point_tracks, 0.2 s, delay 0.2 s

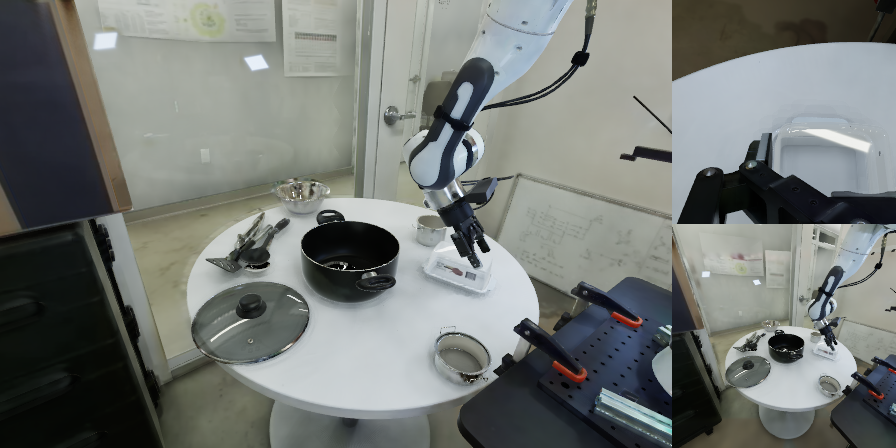R 359 89 817, 51 86 3, -55 35 -75, 88. Camera 520, 2 -89 -45
0: (458.9, 218.3, 0.813)
1: (488.1, 251.5, 0.857)
2: (478.2, 270.9, 0.776)

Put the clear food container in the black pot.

0: (456.5, 224.0, 0.822)
1: (484.8, 256.8, 0.868)
2: (473.9, 276.6, 0.788)
